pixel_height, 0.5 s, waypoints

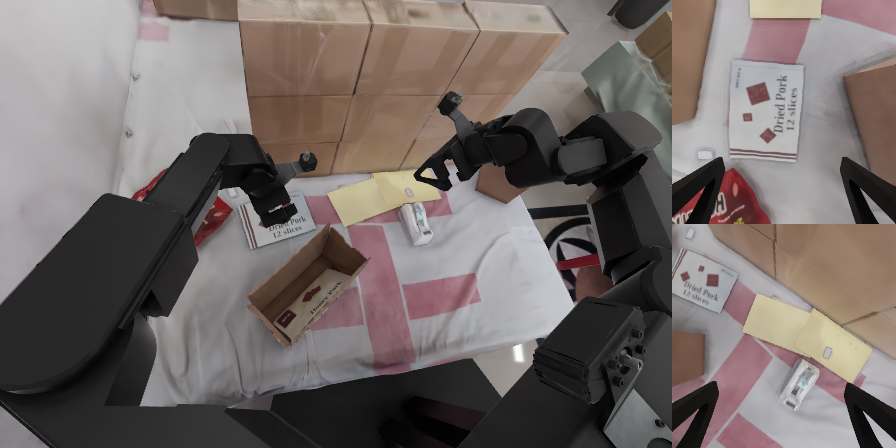R 272 439 362, -34 88 32, 70 0 72, 99. L -34 552 306, 23 96 13, 45 1 -89, 89. Base. Camera 711, 15 89 43, 99 -17 0

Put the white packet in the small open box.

R434163271500500500500 L274202106498505505502 B500500500
